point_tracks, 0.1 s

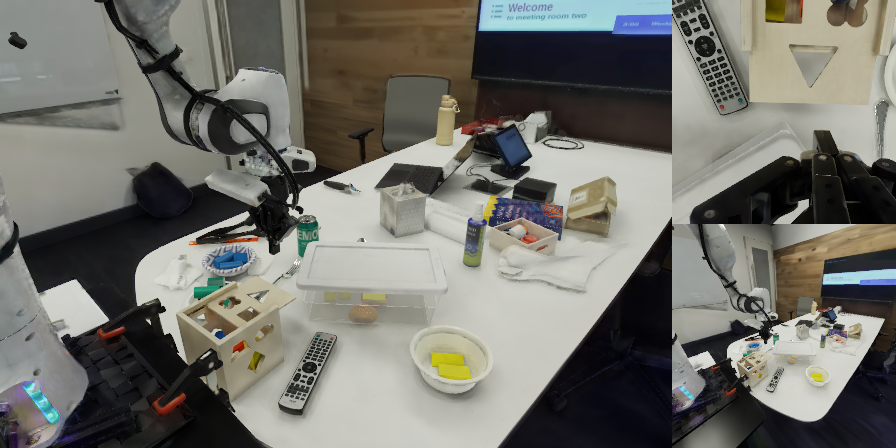R -126 49 851, 0 90 44, -76 -29 58, 1. Camera 642, -2 -89 -45
0: (270.6, 193.6, 0.798)
1: (277.8, 249.6, 0.845)
2: (271.1, 246.4, 0.857)

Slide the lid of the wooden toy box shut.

0: (272.0, 197.1, 0.809)
1: (279.9, 252.1, 0.856)
2: (273.4, 249.0, 0.868)
